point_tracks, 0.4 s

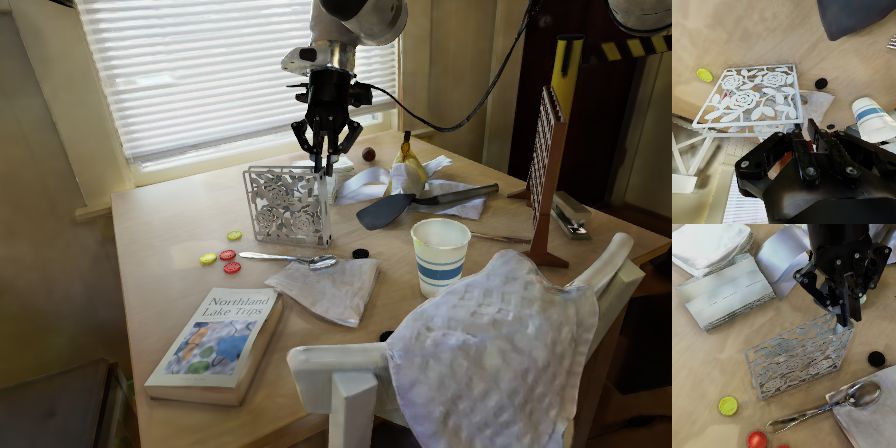R -23 -99 783, -7 100 -2, 96 6 -29, 18. Camera 439, -8 -88 -48
0: (328.2, 104.0, 0.785)
1: (313.8, 169.2, 0.788)
2: (333.5, 169.7, 0.777)

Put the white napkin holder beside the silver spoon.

0: (328.1, 96.2, 0.782)
1: (313.6, 161.7, 0.786)
2: (333.3, 162.2, 0.775)
